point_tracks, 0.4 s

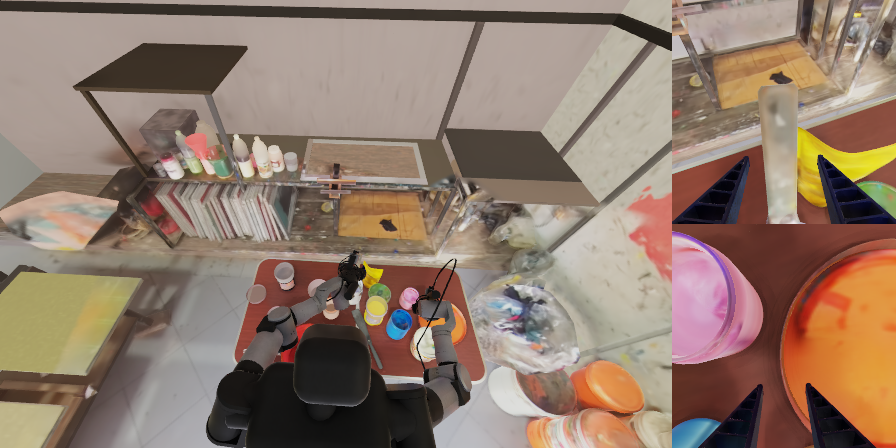R 432 447 1284, 12 31 94, 94 27 -21, 36. L 111 203 1288, 37 -32 87, 91 29 -29, 57. Camera 1349, 1 -63 -77
0: (426.9, 313.4, 1.171)
1: (416.2, 311.1, 1.290)
2: (427.5, 314.9, 1.278)
10: (350.3, 275.9, 1.184)
11: (365.2, 266.7, 1.277)
12: (350.9, 261.7, 1.299)

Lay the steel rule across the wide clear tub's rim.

0: (426.8, 313.4, 1.171)
1: (416.2, 311.1, 1.290)
2: (427.4, 314.9, 1.278)
10: (350.4, 275.5, 1.186)
11: (359.9, 264.5, 1.288)
12: (356.2, 263.2, 1.293)
